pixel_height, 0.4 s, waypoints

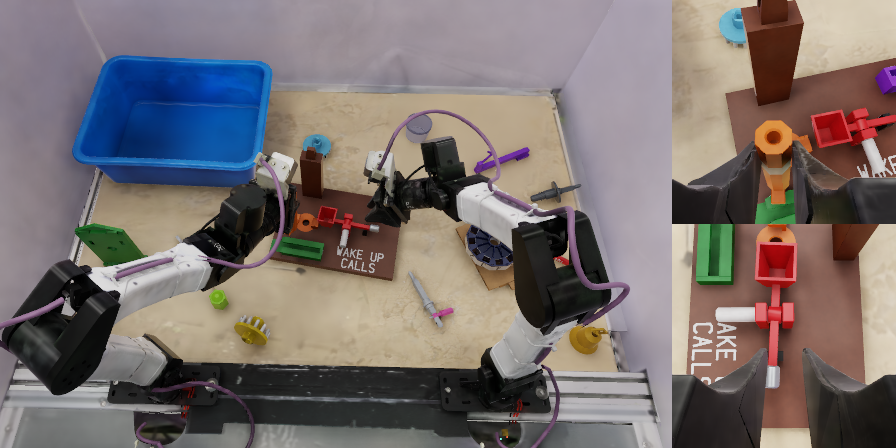R 83 863 494, -84 52 17, 19 -2 98, 25. L -78 824 495, 42 37 83, 90 -6 -43, 22. Camera 963, 1 88 47, 100 -2 0

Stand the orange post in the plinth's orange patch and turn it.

R370210100500500500501 L297192153525499495486
